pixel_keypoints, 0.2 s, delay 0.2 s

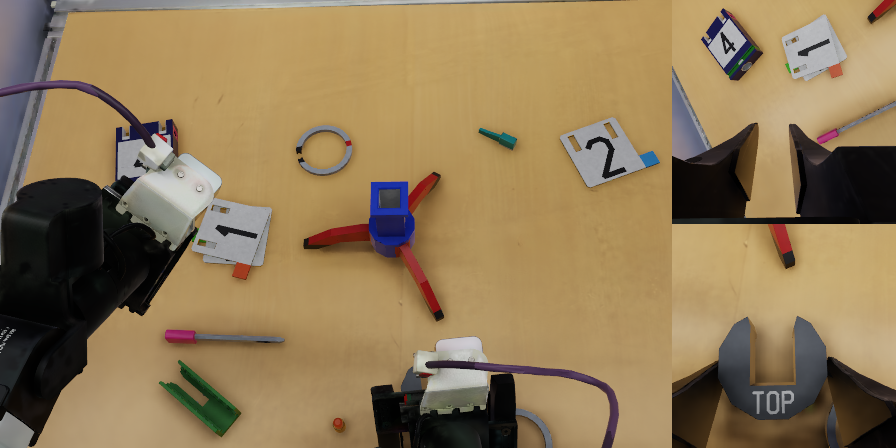R 110 186 821, -1 -55 83, 99 -11 -6, 84. L -185 18 752, 23 -40 89, 81 59 6, 28. Camera 854, -10 -43 -90

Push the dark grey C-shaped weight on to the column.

R618882500556767500648754501 L249617500334550500290503500
